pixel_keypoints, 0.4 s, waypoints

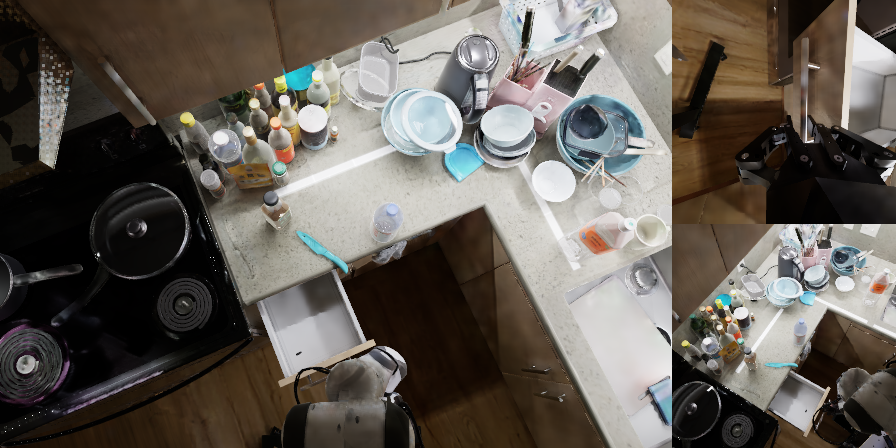R 21 450 1483, -41 -9 91, -35 -91 -24, 30. Camera 1464, 1 -23 -97

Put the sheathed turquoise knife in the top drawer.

R530743457514731460507714461
